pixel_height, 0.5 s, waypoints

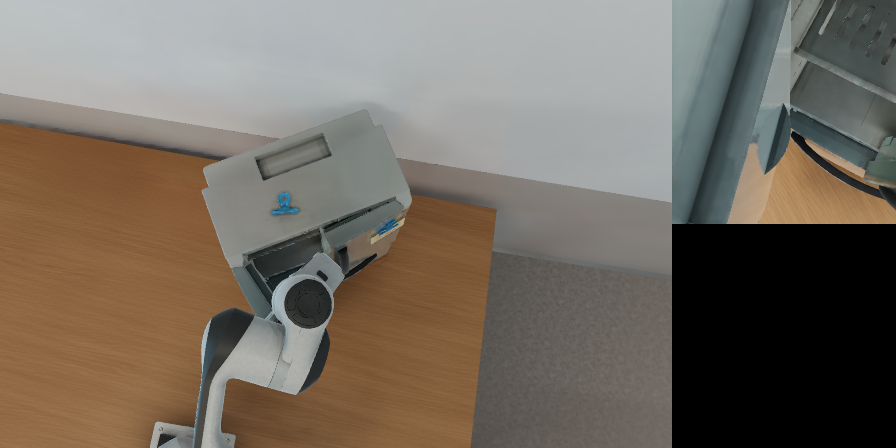R -78 1167 121, -15 98 12, 65 1 76, 44. Camera 1740, 0 97 22, 100 0 0

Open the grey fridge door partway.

R263318570496482491500
